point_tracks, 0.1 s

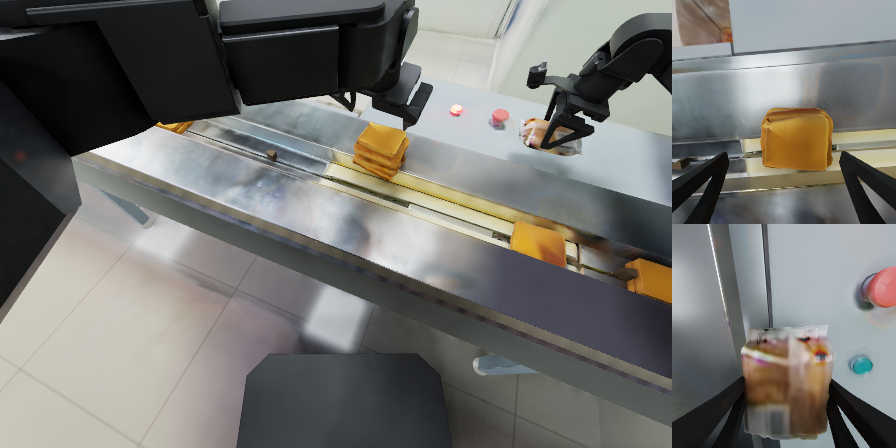R 427 -181 546, -11 49 86, 42 -77 49, 65. L 74 -191 471, 14 23 96, 88 41 -23, 99. Base. Camera 458, 0 -51 -86
0: (605.9, 76.4, 0.443)
1: (547.5, 147.1, 0.525)
2: (549.1, 121.5, 0.567)
10: (379.8, 57.7, 0.356)
11: (411.3, 125.3, 0.458)
12: (348.2, 103.5, 0.485)
base: (0.000, 0.000, 0.000)

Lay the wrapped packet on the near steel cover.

0: (623.2, 55.7, 0.417)
1: (558.7, 132.5, 0.503)
2: (560.2, 106.7, 0.542)
10: (370.3, 47.1, 0.350)
11: (405.5, 117.0, 0.452)
12: (341.0, 96.5, 0.479)
